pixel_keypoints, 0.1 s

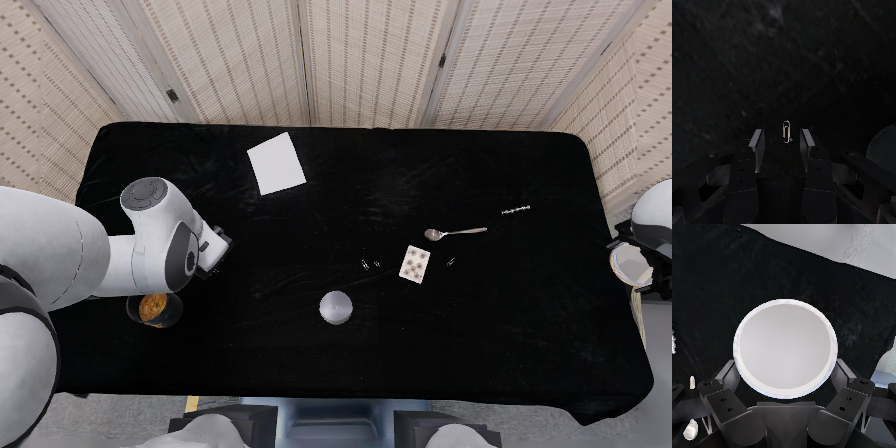R 547 80 677, 1 41 91, 28 87 -40, 81. L -291 93 846, 0 43 90, -55 75 -36, 33. Camera 861, -1 -41 -91

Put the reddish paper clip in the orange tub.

R843529500780542489799587512 L353529509364572508381543509
